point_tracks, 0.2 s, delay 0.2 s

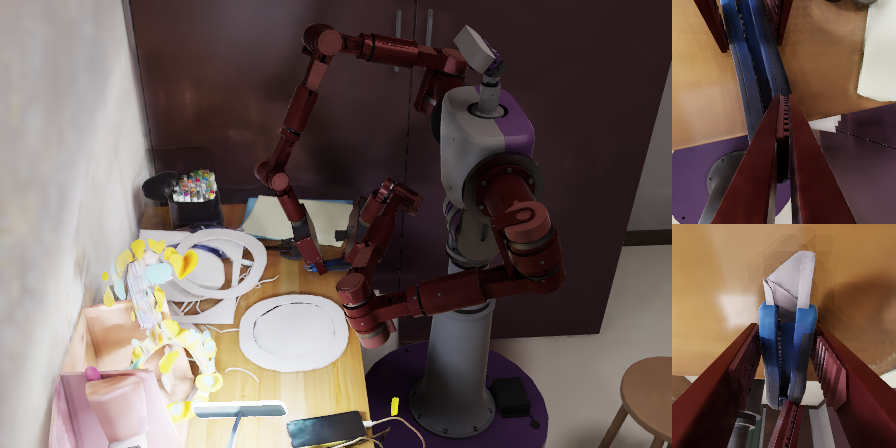R -41 113 2057, 34 75 57, -16 -55 82, 31. L 25 86 2055, -32 59 74, 10 -76 64, 0. Camera 1272, 0 -83 -56
0: (304.6, 232.9, 1.989)
1: (322.2, 271.2, 2.036)
2: (319.5, 259.9, 2.078)
10: (360.5, 230.0, 1.966)
11: (345.4, 252.9, 2.062)
12: (344.7, 258.7, 2.049)

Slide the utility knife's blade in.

0: (304.8, 232.9, 1.988)
1: (321.6, 267.8, 2.048)
2: (320.6, 263.4, 2.064)
10: (363.9, 230.0, 1.969)
11: (349.2, 253.2, 2.064)
12: (348.6, 259.0, 2.051)
